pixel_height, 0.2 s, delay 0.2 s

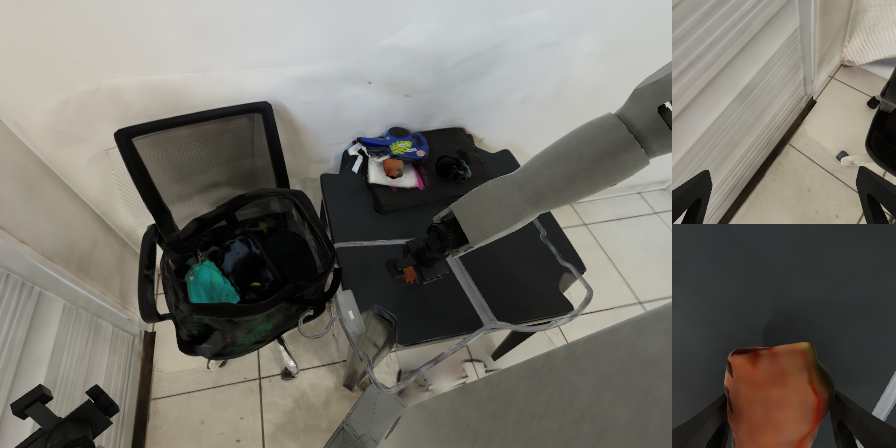R 216 788 369, -12 99 9, -36 -13 92, 58. L -493 726 41, -63 64 45, 67 14 73, 89. Base. Head -49 57. Camera 838, 1 84 54, 100 -1 0

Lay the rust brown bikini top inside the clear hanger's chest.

R413271038501500500459 B500500500
